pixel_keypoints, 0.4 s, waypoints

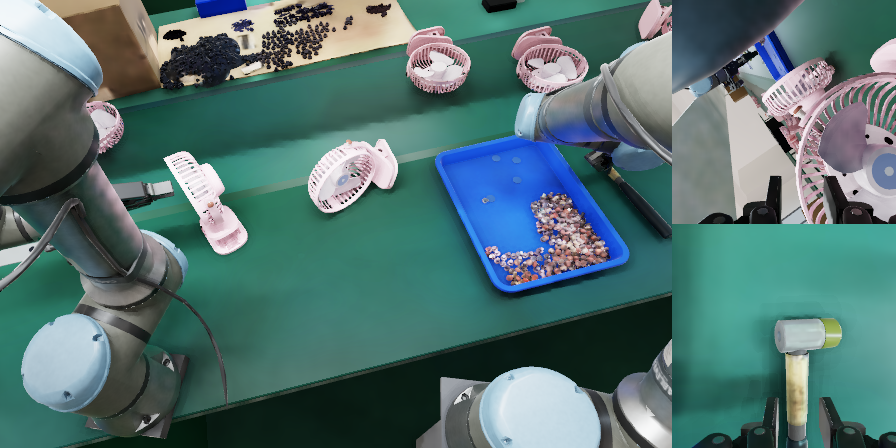R 606 -129 902, 40 38 83, 86 -48 -19, 31. L -307 -62 748, 91 -24 35, -33 11 94, 30. Camera 776, -6 -53 -85

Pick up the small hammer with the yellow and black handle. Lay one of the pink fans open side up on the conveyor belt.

R785379526770426520779419526 L274469511346448492346445530
